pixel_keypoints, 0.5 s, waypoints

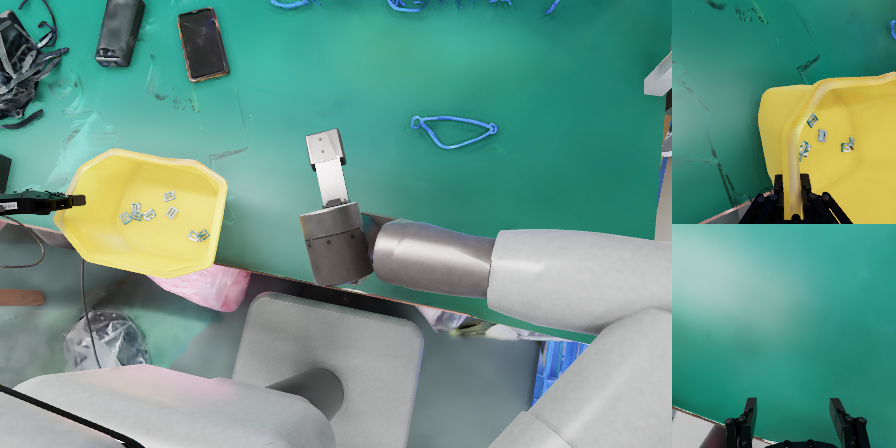R 21 7 803, 7 -5 100, 98 -18 -7, 69. L -431 -41 826, 72 -11 69, 69 18 -70, 14. Camera 873, -12 -22 -97

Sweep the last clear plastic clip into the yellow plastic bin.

R510514500484515500541499500 L182422552264419554260416541
